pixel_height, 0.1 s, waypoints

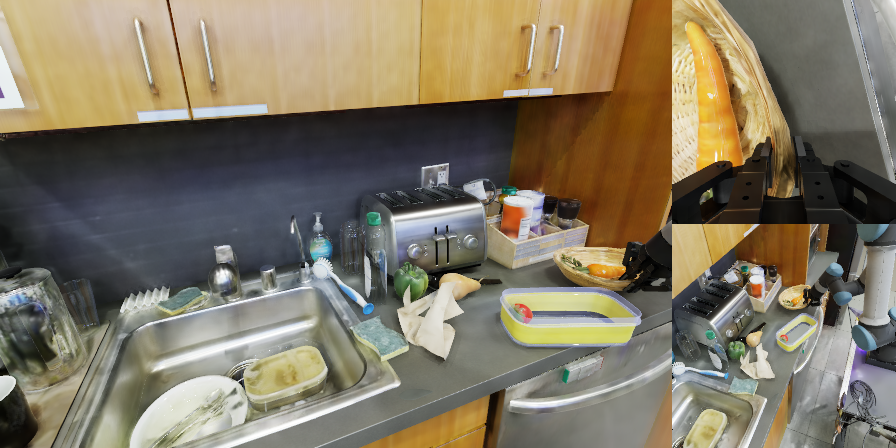R 655 434 655, -7 89 45, 0 45 -89, 13. Camera 485, -2 35 94, 100 6 0

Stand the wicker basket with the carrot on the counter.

R630283051499500500487
